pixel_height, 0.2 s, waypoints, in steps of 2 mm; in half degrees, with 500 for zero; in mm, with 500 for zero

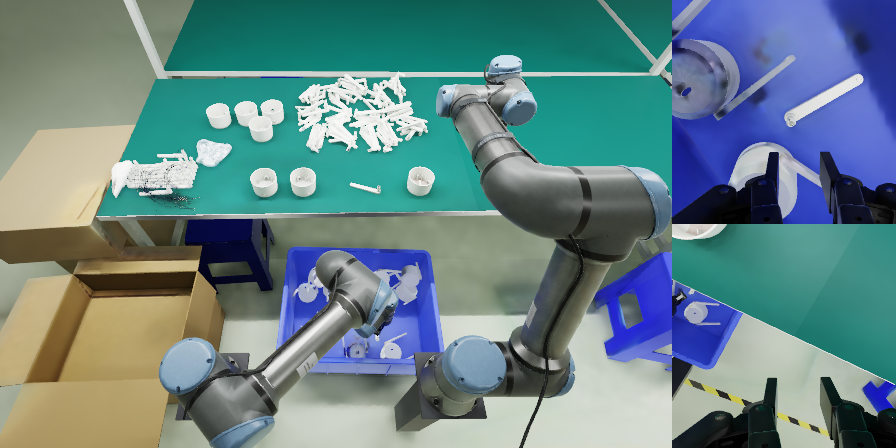R 472 825 809, 14 98 -12, 86 -6 50, 31. L 202 1559 536, 0 100 0, 49 0 87, 30. Camera 1726, 1 82 57, 100 -1 0

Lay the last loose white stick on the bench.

R485162450500500500499 L379331061500500500501
